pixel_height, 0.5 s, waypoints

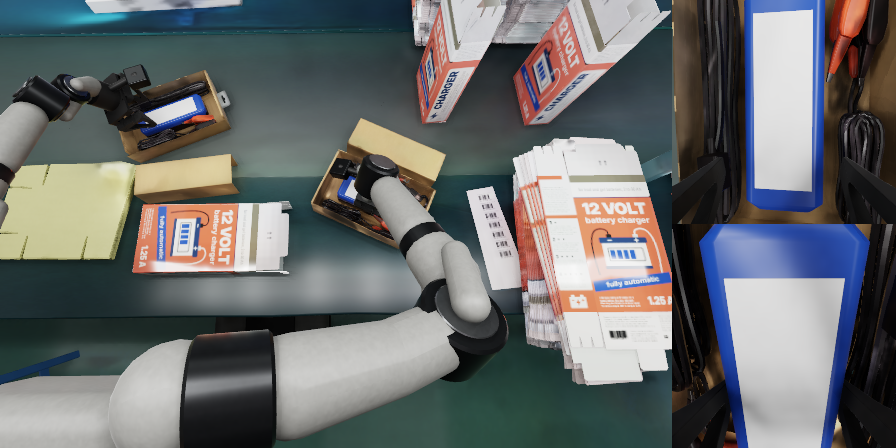R 88 744 269, -1 100 -1, 42 1 91, 64. L -485 705 492, 32 91 27, 40 13 -91, 73. Camera 788, -1 96 26, 100 1 0

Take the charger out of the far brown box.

R373198044500500500488 L154119047501500501502
